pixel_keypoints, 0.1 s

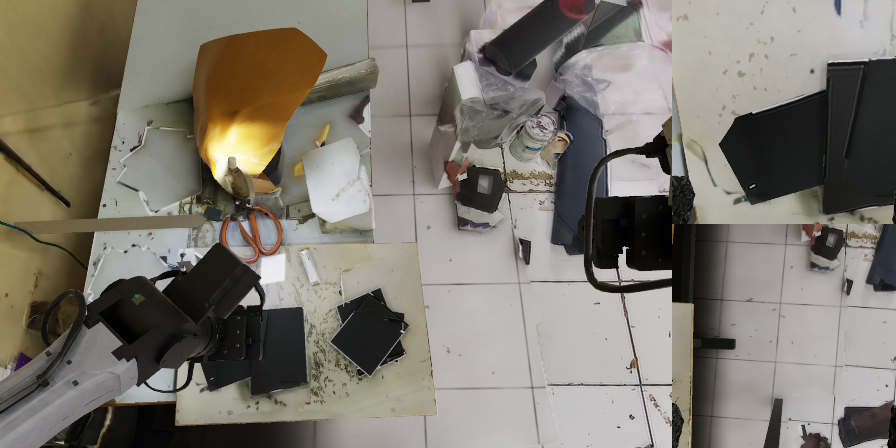R 309 3 537, -4 -6 100, 100 -4 4, 94. L -159 152 700, 4 24 97, 100 -3 -3, 90. Camera 799, 0 -40 -92

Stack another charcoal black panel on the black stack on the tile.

R871518499 L383663488441660495364669487
